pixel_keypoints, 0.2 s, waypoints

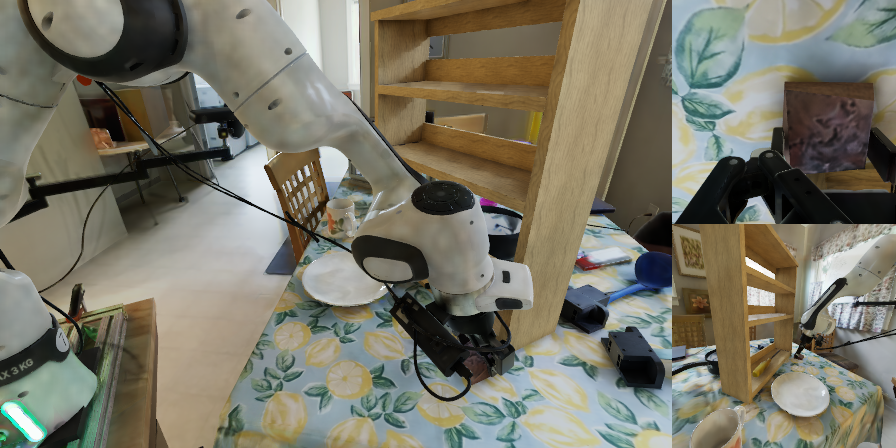R 246 228 589, 35 77 54, -42 -38 82, 59. Camera 490, -5 -90 -43

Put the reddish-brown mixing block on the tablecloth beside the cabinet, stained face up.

R631632500664729486621670512
